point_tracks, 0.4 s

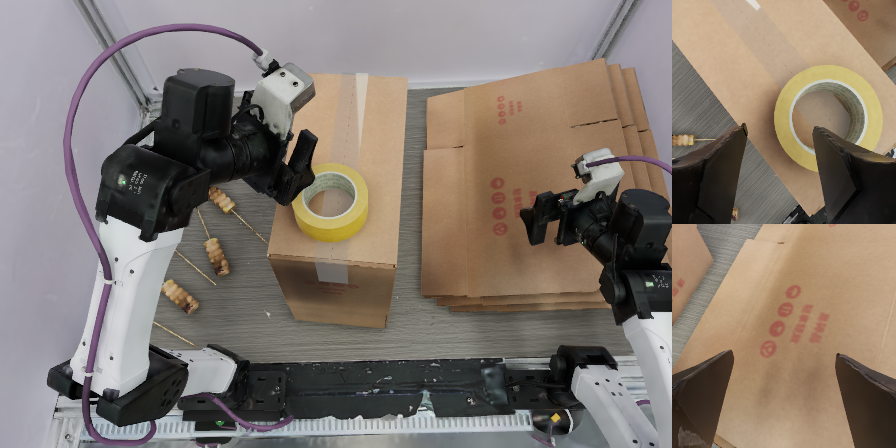R 371 -31 831, -22 -59 78, 96 -27 7, 84. L -59 -87 666, 60 -27 75, 72 60 -36, 54. Camera 963, -5 -47 -88
0: (594.1, 249.8, 0.738)
1: (521.8, 213.9, 0.827)
2: (577.6, 198.1, 0.835)
10: (227.2, 178.7, 0.576)
11: (312.4, 176.3, 0.653)
12: (275.8, 146.7, 0.679)

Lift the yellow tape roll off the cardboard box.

0: (594.1, 249.7, 0.738)
1: (521.8, 213.9, 0.827)
2: (577.6, 198.1, 0.835)
10: (247.3, 188.0, 0.608)
11: (326.4, 184.8, 0.685)
12: (291.2, 156.2, 0.711)
